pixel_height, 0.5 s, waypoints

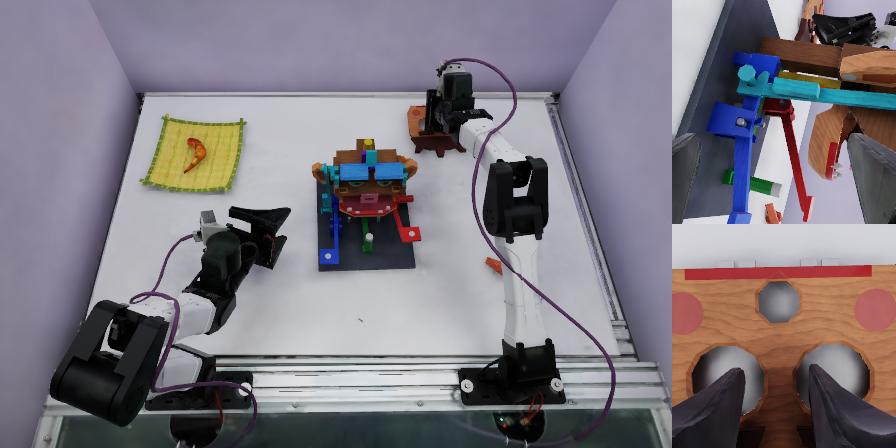R 272 923 829, -3 61 79, 100 0 3, 34. L -106 848 470, 31 30 90, 15 -95 27, 81. Camera 954, 1 87 49, 100 -1 0

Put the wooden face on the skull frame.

R436122023498500500499 L281225106500500500501
